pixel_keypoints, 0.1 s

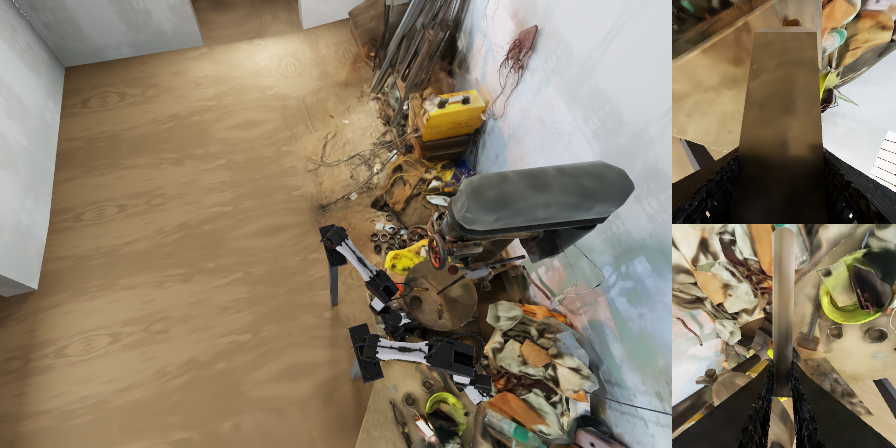R 543 637 1377, 41 36 84, -77 63 11, 19. L 324 597 1667, 47 86 19, 35 2 -94, 61. Camera 1599, 0 -50 -87

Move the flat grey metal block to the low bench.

R627729500631726501628730499 L554649501567679510563676487
